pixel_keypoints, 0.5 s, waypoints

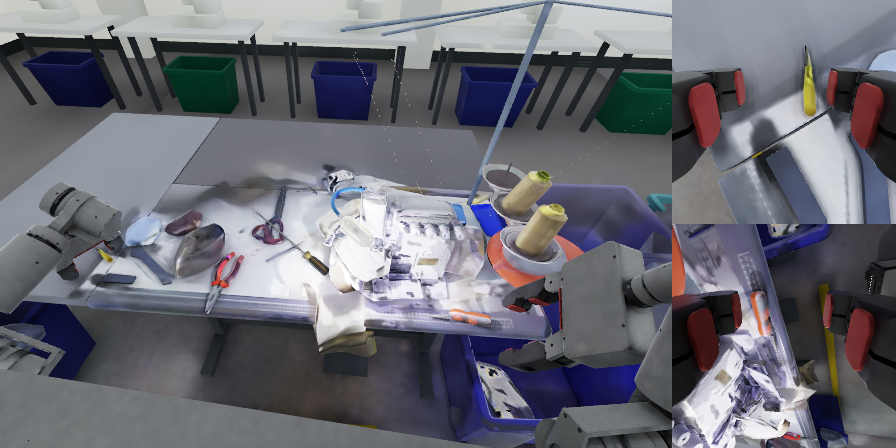R 390 237 707, -15 48 86, -33 80 -50, 106. L -725 103 953, -48 33 82, 62 -53 58, 106. Base. Head 8 45. Camera 774, 1 -71 -71

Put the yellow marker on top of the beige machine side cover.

R714641500676620500673702500 L252536501265548474252558529 B500500500 E500500
